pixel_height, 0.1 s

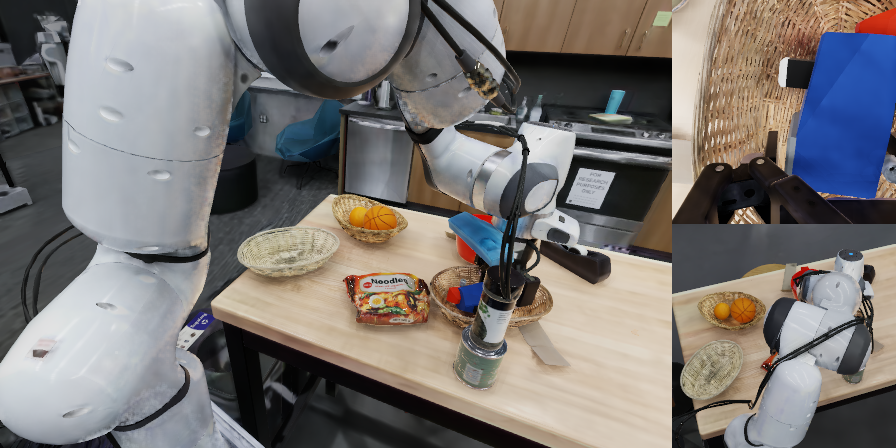R 322 465 527, 0 100 0, -23 0 97, 76. Camera 497, 1 49 87, 100 -2 0

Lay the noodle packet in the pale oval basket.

R496296039500500500499
